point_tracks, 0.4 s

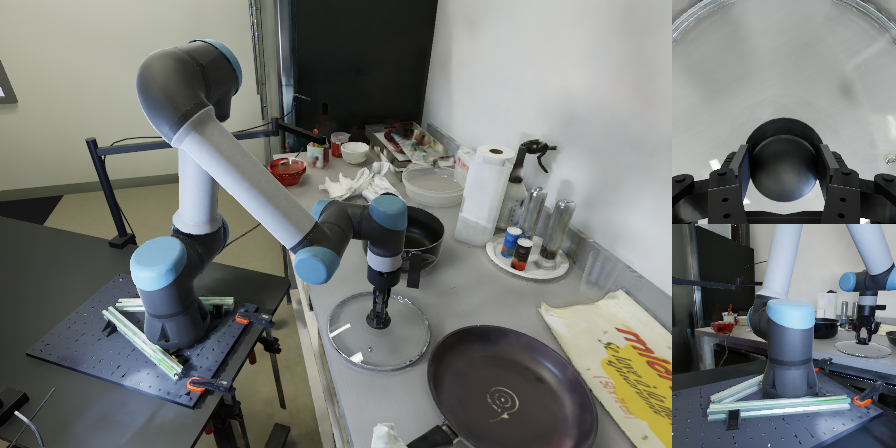R 107 212 948, 0 84 54, -23 53 -82, 42. Camera 746, 0 -84 -54
0: (383.8, 273.9, 0.883)
1: (382.4, 303.7, 0.973)
2: (378.8, 322.3, 0.922)

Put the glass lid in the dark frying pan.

0: (384.6, 260.5, 0.864)
1: (382.0, 297.8, 0.938)
2: (380.7, 304.4, 0.920)
